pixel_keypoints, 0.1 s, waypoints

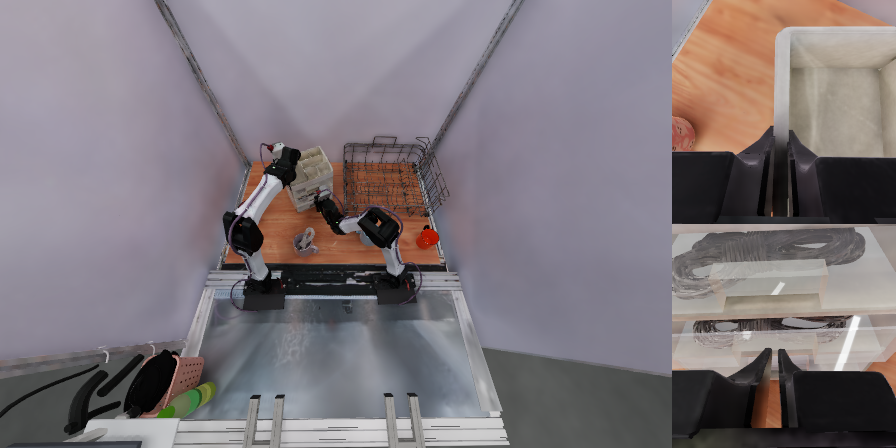R -104 -139 1002, -46 -75 48, 89 -38 25, 5. L -251 -239 904, -41 -40 82, 89 -40 24, 8. Camera 936, 2 -47 -88

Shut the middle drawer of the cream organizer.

R488479512478457514479456510 L453433496449424494446426498
